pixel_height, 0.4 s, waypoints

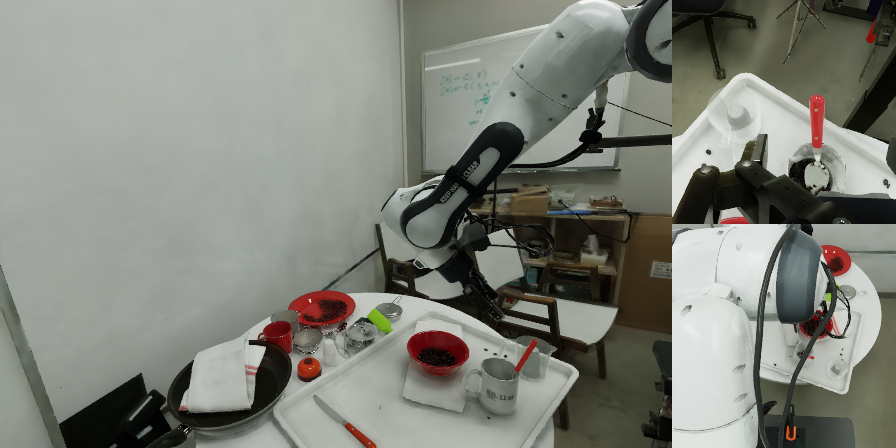R 333 391 649, 66 73 -19, -30 3 -95, 83. Camera 639, -2 26 97, 100 7 0

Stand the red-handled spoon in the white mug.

R504305261498498507500
